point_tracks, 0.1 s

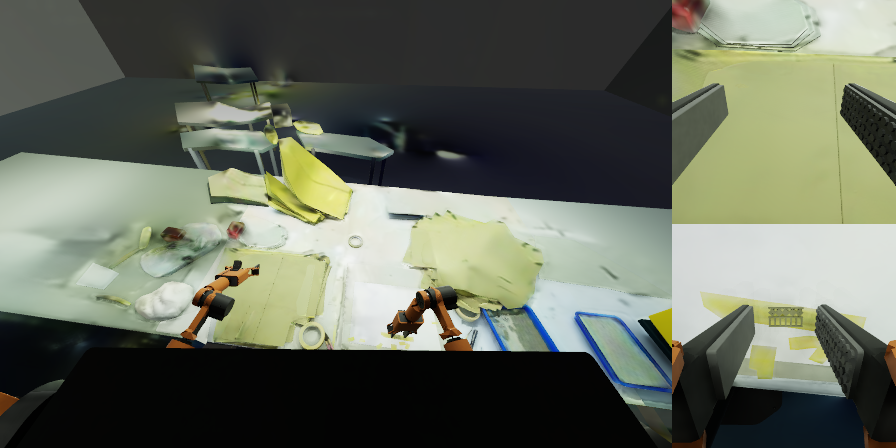R 248 438 837, 0 68 73, 100 0 0, 43. L -383 186 935, 3 -8 100, 100 4 -2, 73. Base. Camera 969, -1 -69 -73
0: (405.6, 324.1, 0.750)
1: (390.5, 334.3, 0.837)
2: (406.3, 334.3, 0.837)
10: (236.2, 274.6, 0.816)
11: (260.0, 266.4, 0.934)
12: (239.4, 265.4, 0.936)
base: (0.000, 0.000, 0.000)

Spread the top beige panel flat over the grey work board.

0: (404.6, 321.7, 0.732)
1: (388.9, 332.2, 0.820)
2: (405.4, 332.0, 0.821)
10: (232.1, 278.0, 0.808)
11: (258.2, 270.9, 0.923)
12: (238.1, 267.8, 0.931)
base: (0.000, 0.000, -0.001)
